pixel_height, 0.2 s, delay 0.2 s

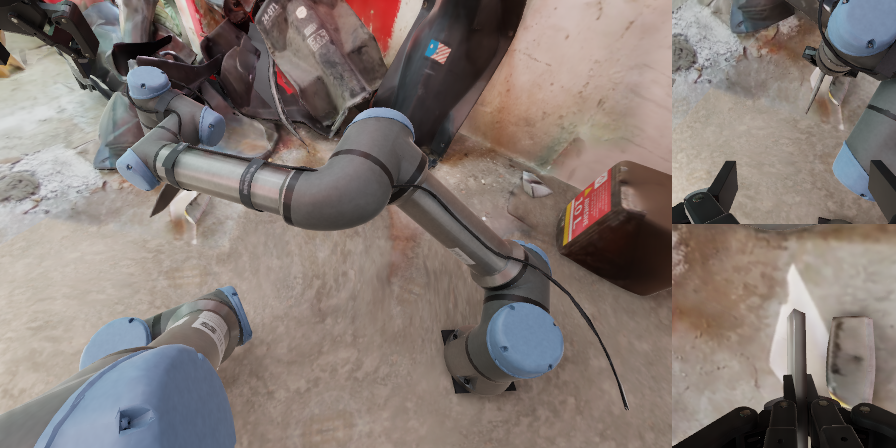R -442 645 581, -24 97 4, 94 24 -26, 7. L -400 236 418, -28 93 24, 96 25 14, 87. Camera 749, 2 83 56, 100 -3 0

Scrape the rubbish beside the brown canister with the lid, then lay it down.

R180183087500499500493 L049067513500500500501
